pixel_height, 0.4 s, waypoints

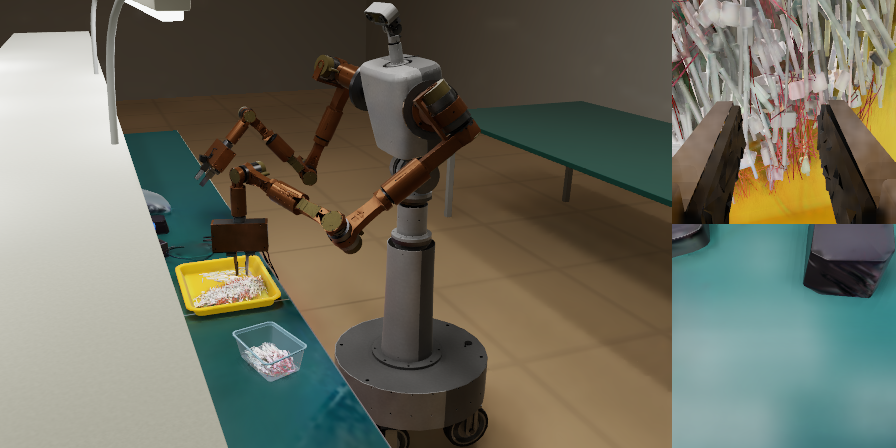R -479 685 2338, -62 75 -25, -37 2 93, 84. L -269 799 1802, 0 100 0, 100 0 8, 19. Base. Camera 879, 0 34 94, 100 0 0

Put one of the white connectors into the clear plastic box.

R201179194500500500500 L243287037500502500499
